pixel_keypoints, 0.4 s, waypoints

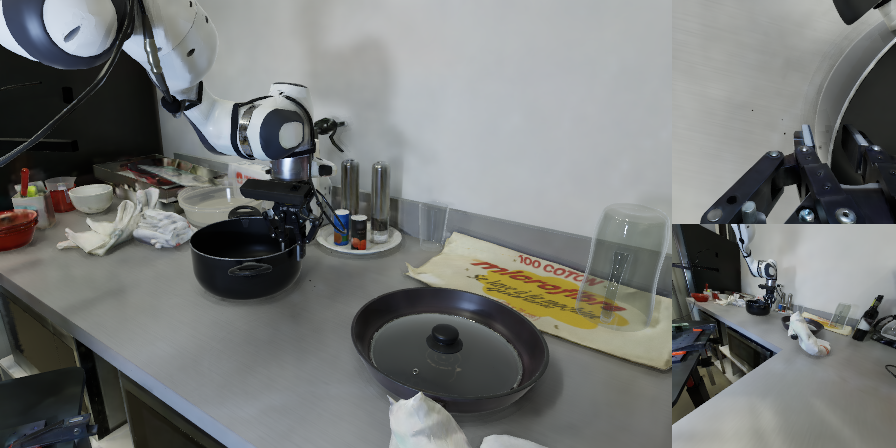R -91 62 994, -2 94 34, -92 -14 35, 31. Camera 499, 0 -94 -35

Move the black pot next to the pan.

R459466505464547512456545501
